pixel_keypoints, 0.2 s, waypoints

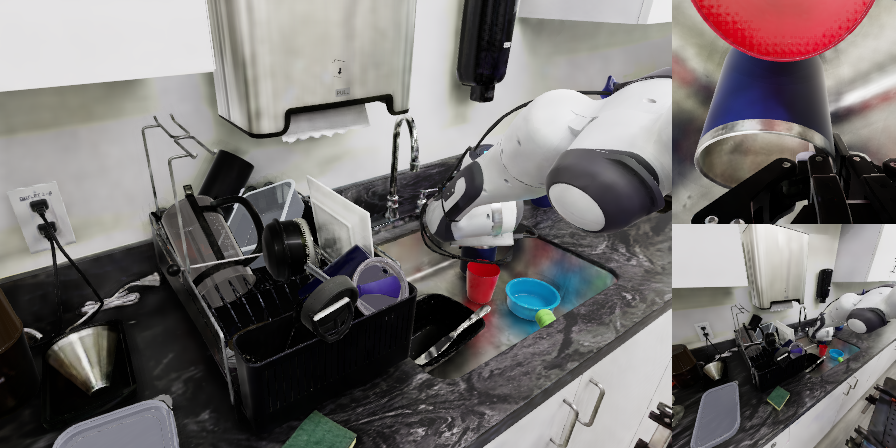R 333 50 1166, 11 55 83, -99 1 12, 9. Camera 690, -1 -88 -48

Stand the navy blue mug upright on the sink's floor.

R633494503636533500616533503
